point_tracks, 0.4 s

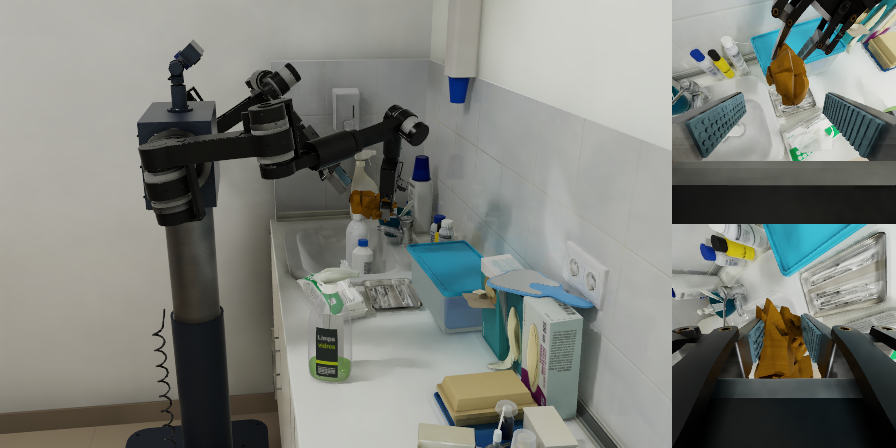R 147 -40 1845, 1 64 76, -24 75 -62, 38. L 30 -103 1852, 62 77 15, -19 33 -92, 83. Camera 857, 0 -94 -34
0: (389.7, 180.7, 1.753)
1: (389.5, 202.6, 1.863)
2: (385.7, 217.4, 1.827)
10: (320.1, 155.3, 1.834)
11: (343.2, 193.2, 1.804)
12: (349.4, 183.1, 1.899)

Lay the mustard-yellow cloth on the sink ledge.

0: (389.7, 180.7, 1.753)
1: (388.3, 207.4, 1.851)
2: (386.9, 212.5, 1.839)
10: (319.0, 160.6, 1.821)
11: (345.9, 196.7, 1.793)
12: (349.7, 186.0, 1.890)
